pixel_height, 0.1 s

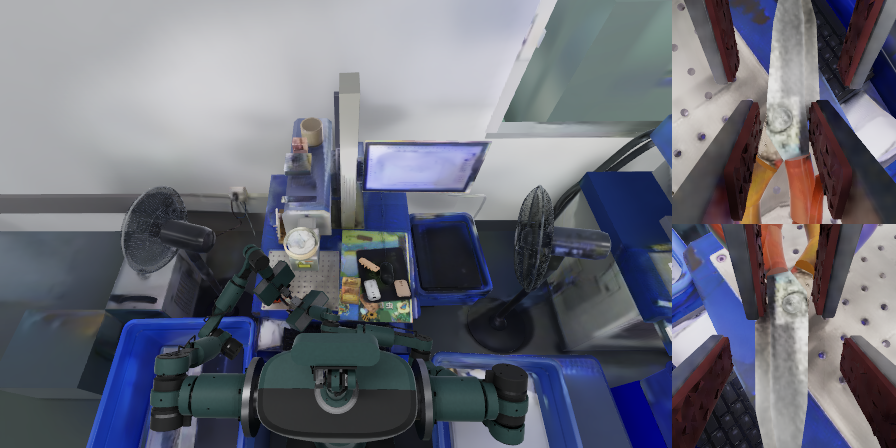R -185 1306 496, -54 74 41, 61 0 79, 48. L -211 1299 519, 34 91 -25, -59 0 -81, 21. Camera 1490, -2 83 55, 100 2 0

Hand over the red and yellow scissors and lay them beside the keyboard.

R294306184500500500499 L288300191500500500479
